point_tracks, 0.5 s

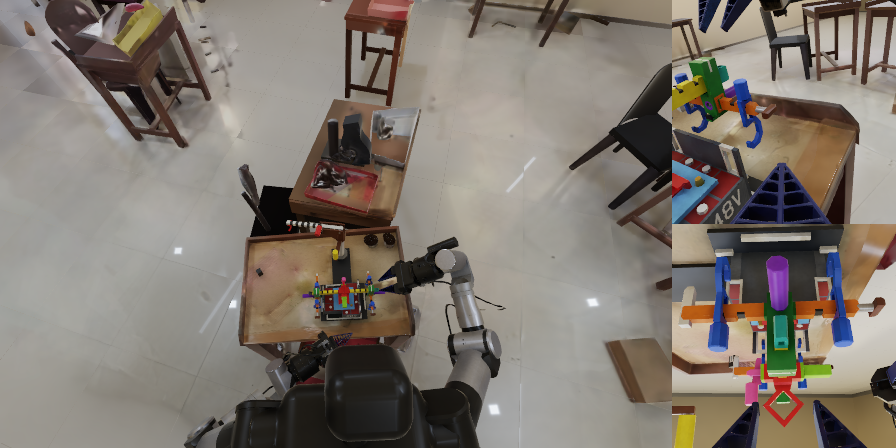R 169 228 1170, -68 41 61, 6 86 -51, 36. L 52 404 1151, 84 -43 33, 53 77 -34, 0. Camera 1338, -2 -50 -87
0: (407.8, 275.4, 1.097)
1: (380.5, 278.2, 1.185)
2: (382.4, 292.5, 1.156)
10: (322.3, 353.2, 1.111)
11: (351.7, 337.0, 1.148)
12: (348.7, 332.1, 1.154)

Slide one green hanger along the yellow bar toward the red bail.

0: (408.5, 274.2, 1.100)
1: (381.1, 277.3, 1.187)
2: (382.9, 291.6, 1.157)
10: (322.3, 353.2, 1.112)
11: (351.7, 336.9, 1.148)
12: (348.7, 332.1, 1.154)
